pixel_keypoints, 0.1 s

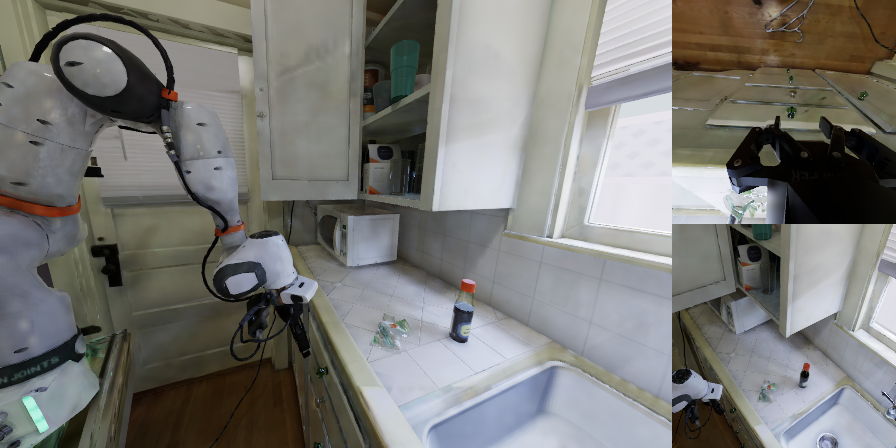R -93 343 603, 22 93 28, -40 -18 90, 72. Camera 415, 1 -98 -19

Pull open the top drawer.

R464648520481715524472679521
